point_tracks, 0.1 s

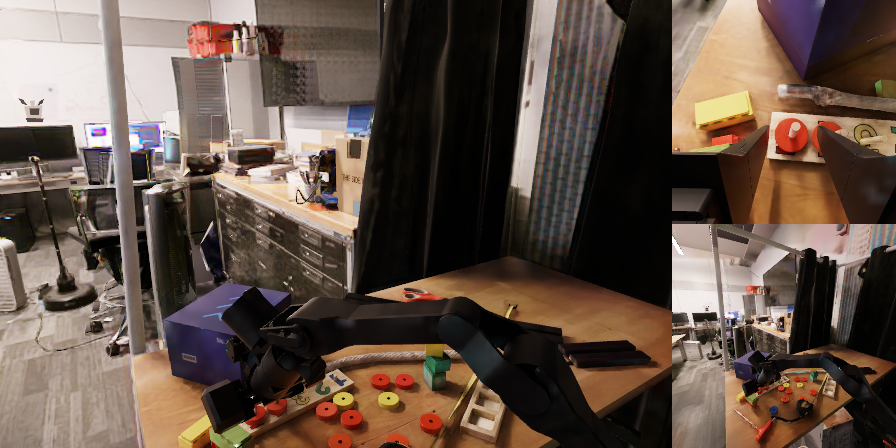R -130 289 685, -39 63 67, 77 -18 61, 45. Camera 506, -2 -96 -27
0: (277.5, 372.8, 0.604)
1: (237.5, 411.1, 0.665)
2: (273.0, 393.5, 0.705)

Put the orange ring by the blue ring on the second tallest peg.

0: (281.4, 371.6, 0.595)
1: (240.3, 410.7, 0.655)
2: (276.7, 392.7, 0.695)
